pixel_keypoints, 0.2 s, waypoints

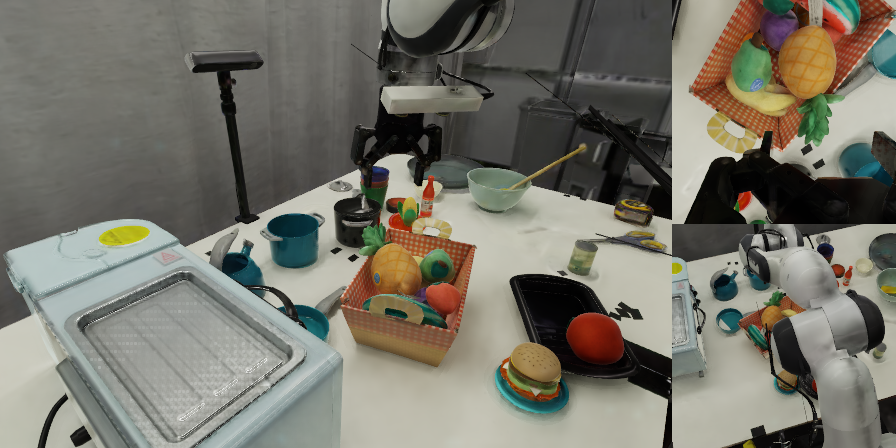R 98 -64 694, -4 89 46, -97 8 -23, 88. Camera 502, 1 -88 -47

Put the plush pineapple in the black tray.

R555340512578440510521447512
